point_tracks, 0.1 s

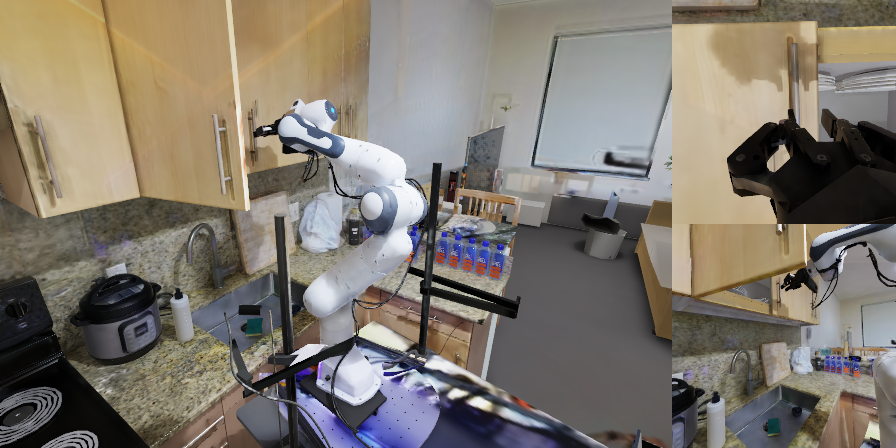R -286 -343 1328, -78 6 62, -59 24 -77, 40. Camera 883, 0 -94 -34
0: (282.5, 126.7, 1.254)
1: (266.7, 133.7, 1.351)
2: (254.8, 134.4, 1.305)

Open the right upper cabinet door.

0: (283.2, 125.8, 1.260)
1: (268.1, 133.1, 1.359)
2: (256.3, 134.3, 1.314)
